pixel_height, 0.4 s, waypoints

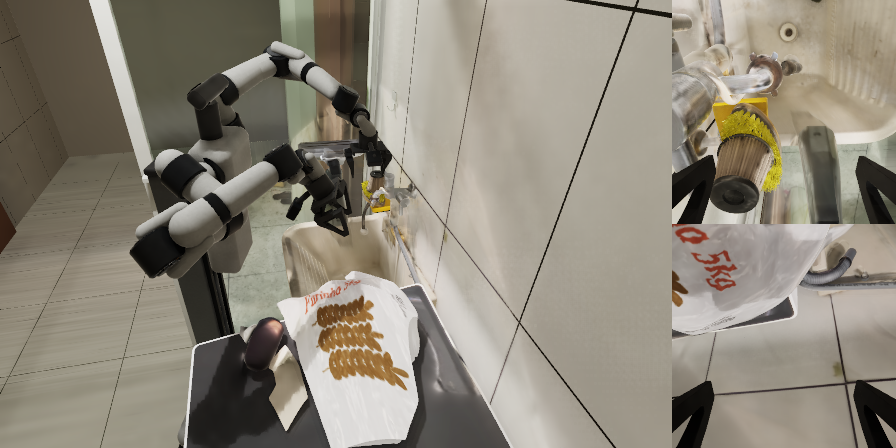R 24 547 813, 55 83 -6, 10 0 99, 89. L 98 592 1148, 2 100 0, -99 2 -13, 89. Camera 1107, 0 56 83, 100 0 0

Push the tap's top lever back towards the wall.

L370173512500502501499
